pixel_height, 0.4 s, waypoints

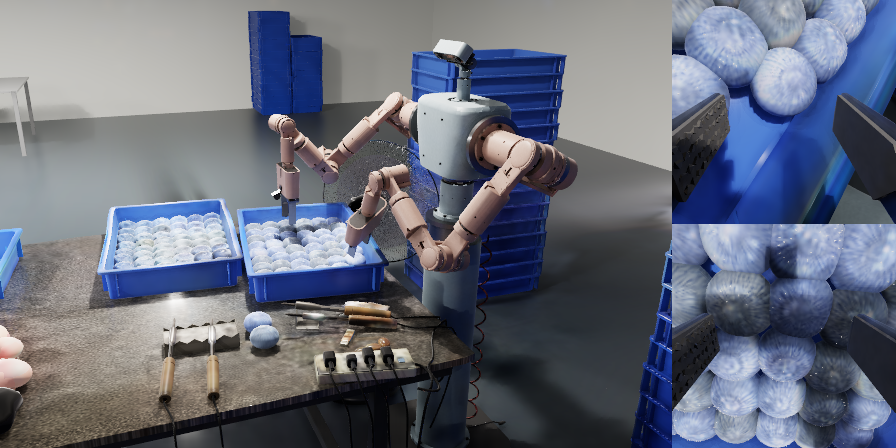R -169 737 2098, -1 100 -1, -34 1 94, 82. L 72 755 1860, -12 83 55, 63 -36 69, 65. Camera 864, 0 34 94, 100 0 0

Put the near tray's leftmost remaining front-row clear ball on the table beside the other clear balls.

R289217127500500500500 L357257057501500500499
